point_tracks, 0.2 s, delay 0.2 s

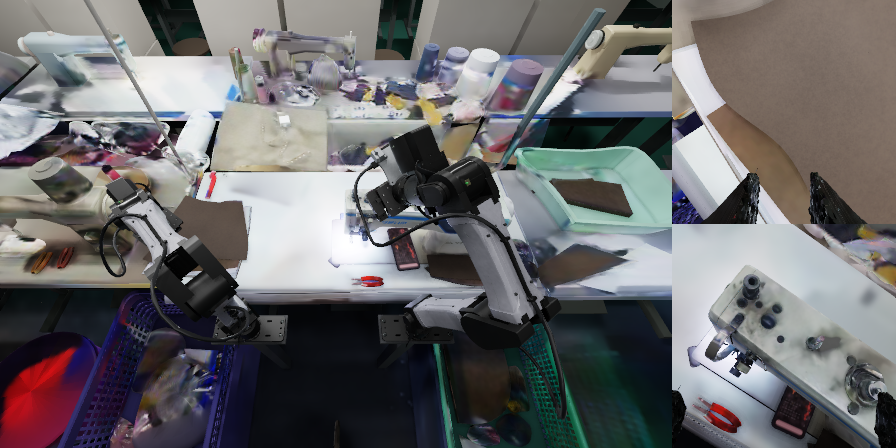R 122 -73 652, -19 -8 98, 84 -53 12, 94. L -482 33 813, -27 27 92, 56 -74 38, 27. Camera 860, 0 -55 -84
0: (412.6, 190.1, 0.535)
1: (368.7, 205.2, 0.646)
2: (409.2, 179.5, 0.659)
10: (154.5, 224.7, 0.703)
11: (174.1, 229.6, 0.822)
12: (161.3, 241.9, 0.805)

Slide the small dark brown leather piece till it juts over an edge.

0: (401.9, 196.3, 0.530)
1: (357.7, 208.4, 0.639)
2: (396.7, 178.9, 0.651)
10: (145.0, 232.2, 0.728)
11: (160.1, 239.1, 0.842)
12: (152.4, 250.0, 0.826)
